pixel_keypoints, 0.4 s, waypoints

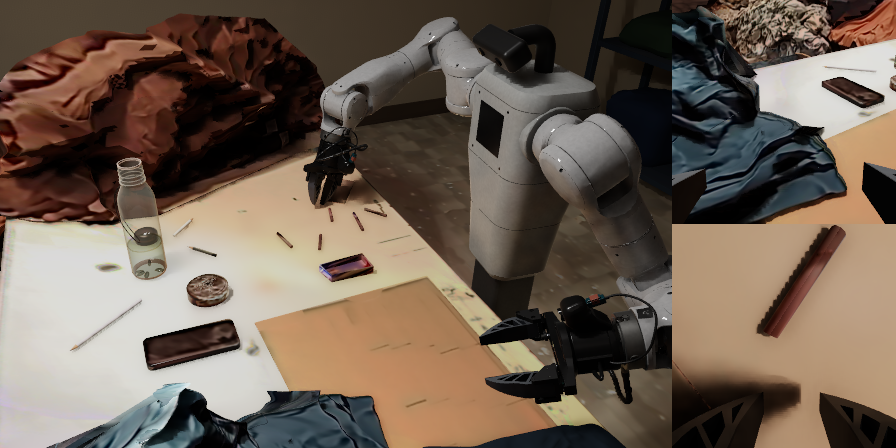R -48 -63 1571, -25 92 29, -68 5 -73, 29. L 213 186 845, -96 19 23, 11 -49 87, 90. Camera 789, 0 -85 -52

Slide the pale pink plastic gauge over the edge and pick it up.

R495393508491460509476461506
